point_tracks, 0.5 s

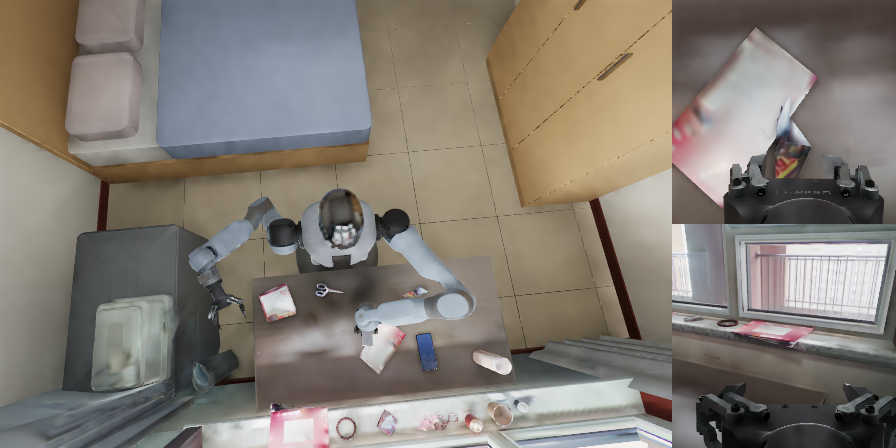R -415 408 1304, 43 90 5, -90 43 -12, 103. L 140 512 1505, 6 49 87, -100 1 7, 62. Camera 1634, 0 -24 -97
0: (220.9, 298.0, 1.298)
1: (248.1, 317.3, 1.311)
2: (219.8, 331.4, 1.296)
10: (366.4, 327.9, 1.401)
11: (357.2, 333.0, 1.508)
12: (374.8, 333.2, 1.502)

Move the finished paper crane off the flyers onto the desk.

10: (366.7, 329.3, 1.414)
11: (358.0, 334.3, 1.521)
12: (374.3, 334.3, 1.517)
